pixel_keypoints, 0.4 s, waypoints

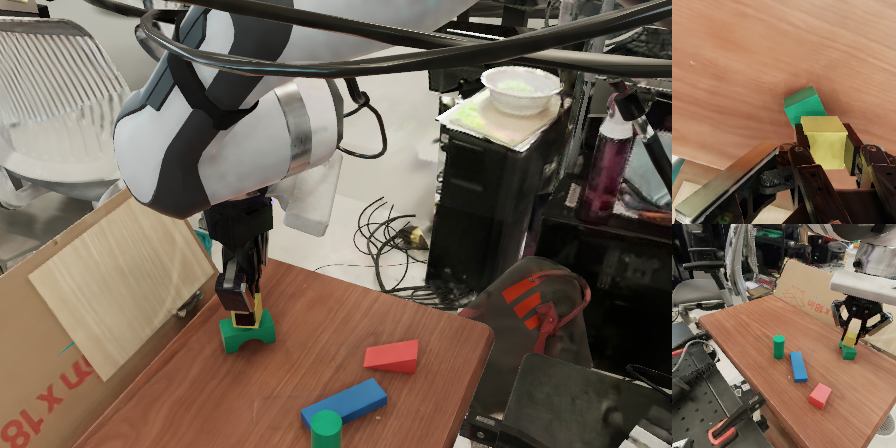R -100 94 761, 1 82 58, -10 57 -81, 29. Camera 574, 0 -81 -58

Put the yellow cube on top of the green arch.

R400512519410627503408645534
